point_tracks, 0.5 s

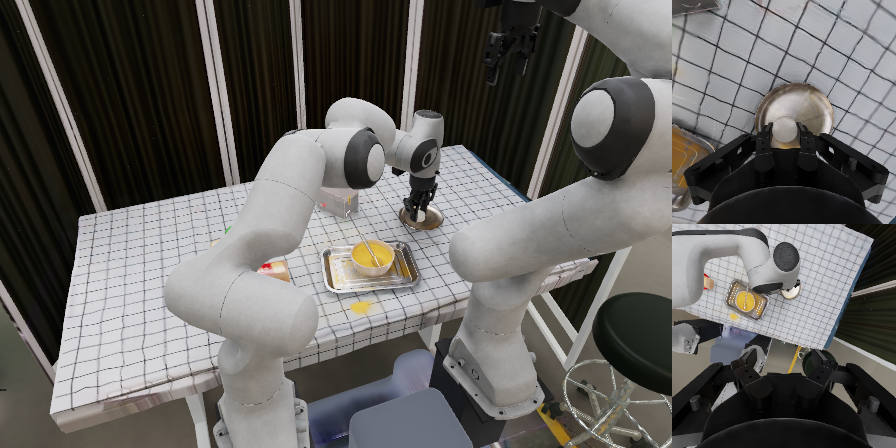R 360 -313 1004, 0 79 62, 81 -36 47, 85. L 253 -33 1443, 3 77 63, 72 -45 52, 37. Camera 889, 0 -79 -61
0: (519.3, 16.6, 0.930)
1: (489.5, 81.9, 0.980)
2: (521.1, 71.2, 1.029)
10: (422.2, 180.3, 1.368)
11: (424.6, 209.0, 1.458)
12: (412.9, 217.2, 1.429)

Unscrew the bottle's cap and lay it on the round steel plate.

0: (518.8, 17.6, 0.931)
1: (489.1, 82.8, 0.980)
2: (520.7, 72.1, 1.029)
10: (422.4, 181.9, 1.378)
11: (427.2, 208.7, 1.475)
12: (410.6, 220.0, 1.434)
